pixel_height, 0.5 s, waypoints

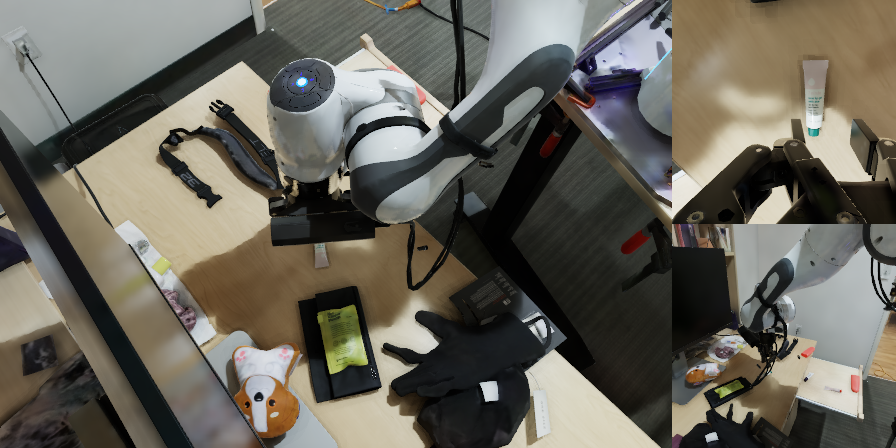R -35 762 377, 0 100 1, -99 0 -10, 38. Camera 832, 0 89 45, 100 0 0

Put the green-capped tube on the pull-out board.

R319238027500498500499
